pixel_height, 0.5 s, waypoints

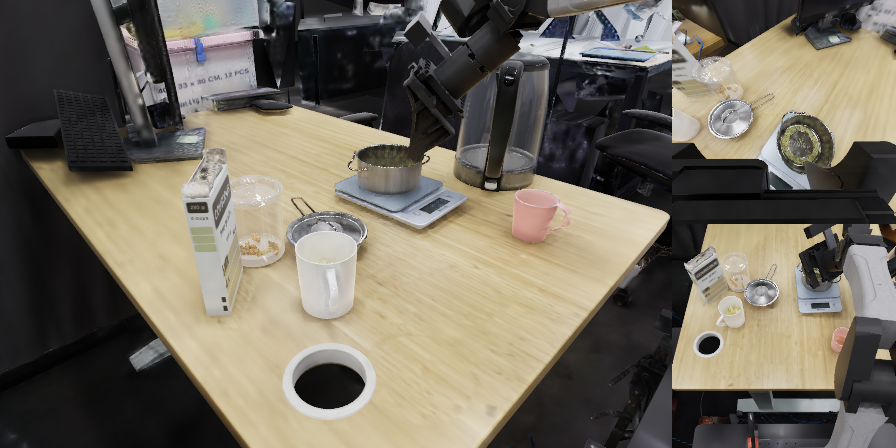R 127 224 653, -70 69 19, 21 -5 98, 74. Camera 348, -1 49 87, 100 2 0

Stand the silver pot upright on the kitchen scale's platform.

R423132145503497503499
